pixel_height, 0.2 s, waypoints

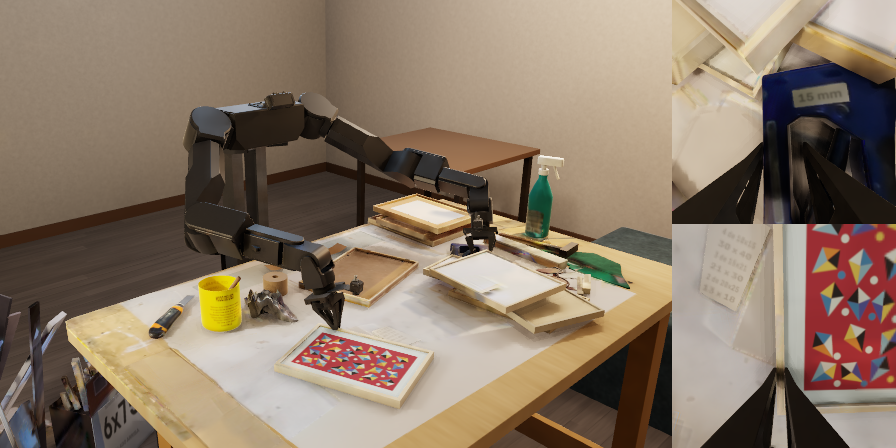R -2 777 1414, 29 94 -16, -47 -1 -88, 9. L 447 788 1854, -1 86 -52, -96 14 25, 44. Camera 806, 0 34 94, 100 0 0

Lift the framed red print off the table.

R335325027502500500491 L482258018500500500456
